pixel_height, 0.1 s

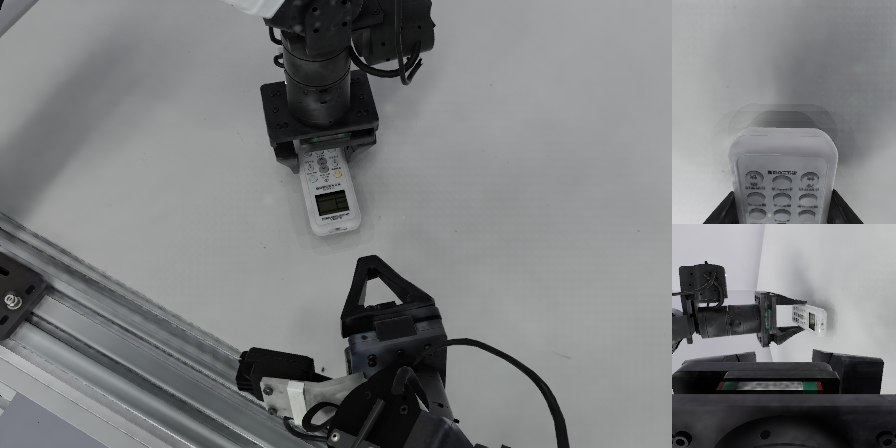R 33 560 238, -17 33 93, 8 94 -33, 52. L -11 668 439, 1 100 -1, 98 -1 19, 49. Camera 703, 1 88 47, 100 -1 0

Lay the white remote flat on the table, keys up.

R373297141500500500501 L322164017500501503486
